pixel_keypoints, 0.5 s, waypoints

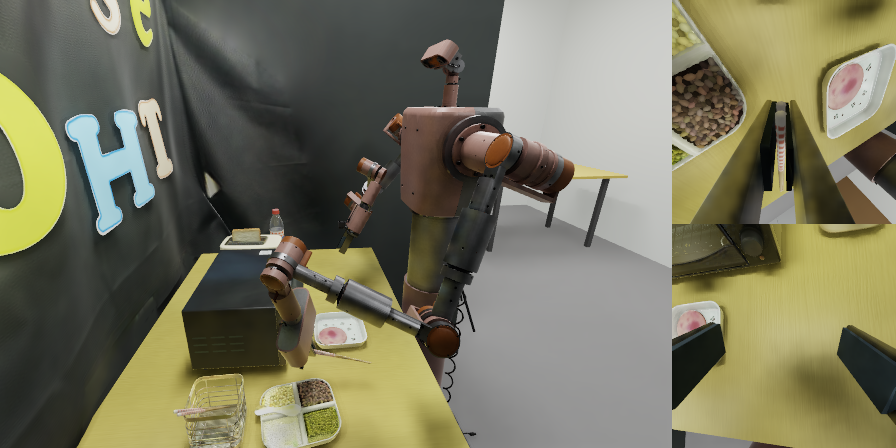R 22 83 1167, -47 88 10, -5 -14 99, 78. L -62 306 792, 17 71 68, 13 -71 70, 5. Camera 652, 0 -94 -34

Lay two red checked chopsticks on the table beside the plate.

R523491499507539504505532494 L477658599496691572494700578
